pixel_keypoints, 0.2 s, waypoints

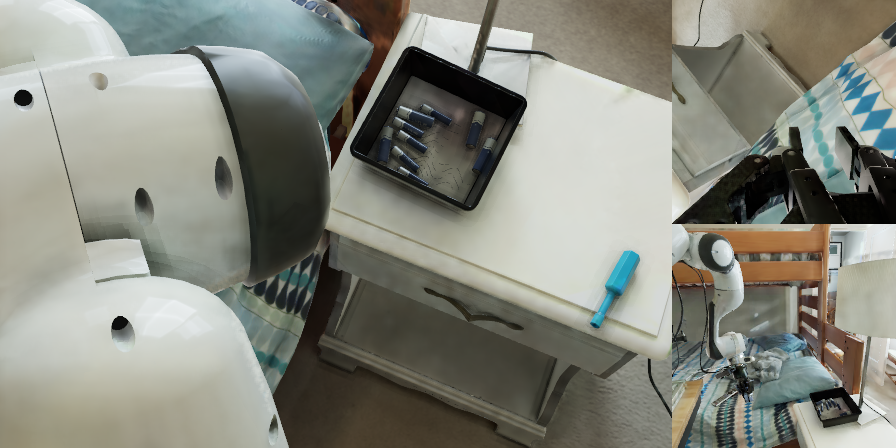R -164 139 985, 51 31 81, -82 47 33, 31. Camera 1123, 0 -41 -91

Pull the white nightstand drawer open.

R317640499405655496376682497
